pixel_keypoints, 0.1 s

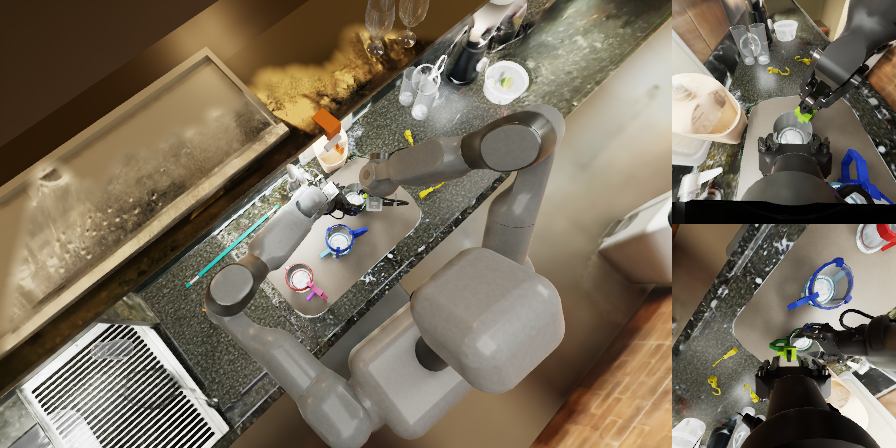R 110 -105 1234, 2 3 100, -100 -4 2, 42. L 65 -89 1309, 50 -14 85, 60 77 -22, 76. Camera 1272, 0 -29 -96

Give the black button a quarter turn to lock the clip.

R536445500541452500525451500 L502466500526475501512448499
